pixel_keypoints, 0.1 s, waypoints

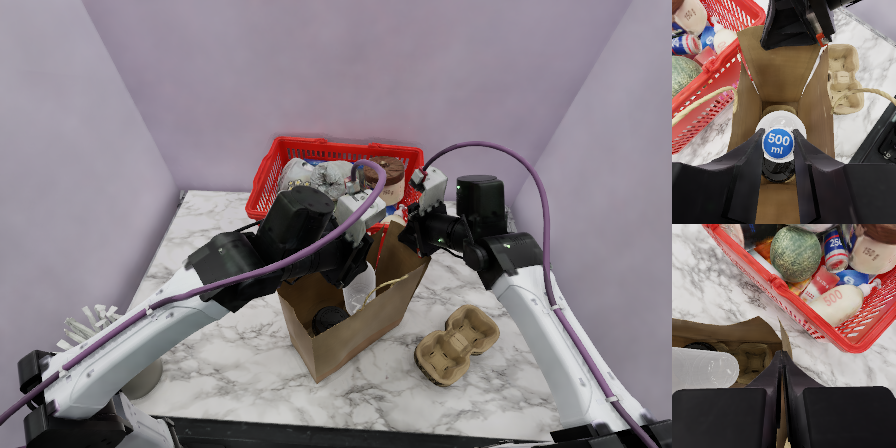R 139 23 681, -55 -19 81, 79 -42 44, 2. L 40 62 581, 71 -7 70, 58 62 -53, 27. Camera 833, 1 -65 -76

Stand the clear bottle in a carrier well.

R615538500564519502569514498 L497569607544560608537549581
